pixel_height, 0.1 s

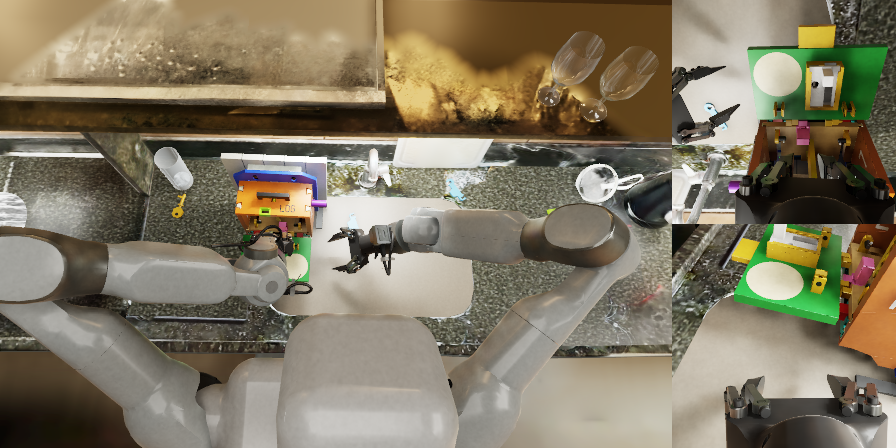R 7 1165 324, -65 76 1, -16 -15 98, 73. L -121 1010 330, 1 85 52, -100 -1 4, 29. Camera 1217, 1 94 33, 100 -1 0

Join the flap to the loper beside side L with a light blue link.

R333256052508487495499 L278234208500500500499
